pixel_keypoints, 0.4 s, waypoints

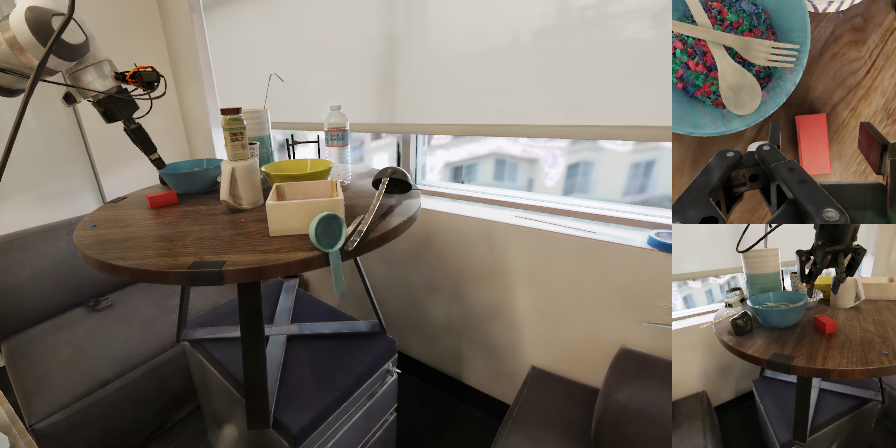R -406 -138 784, 36 78 52, 55 27 -79, 60. Camera 231, -5 -93 -36

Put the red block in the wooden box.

R281335476307411469314418479
